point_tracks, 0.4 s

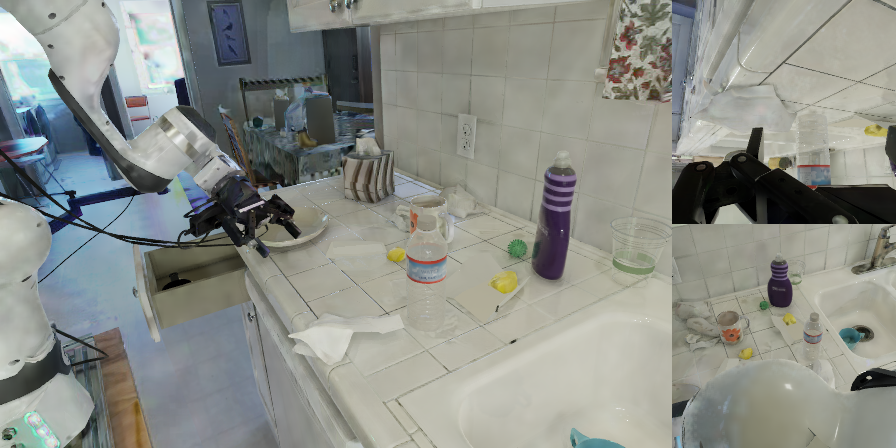R -101 42 822, 69 69 -23, 60 -36 72, 87. Camera 460, -8 -91 -41
0: (244.4, 203.8, 0.850)
1: (264.0, 256.9, 0.784)
2: (302.0, 235.0, 0.861)

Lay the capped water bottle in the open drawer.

0: (298.7, 197.2, 0.793)
1: (326.3, 244.8, 0.708)
2: (364.2, 222.3, 0.782)
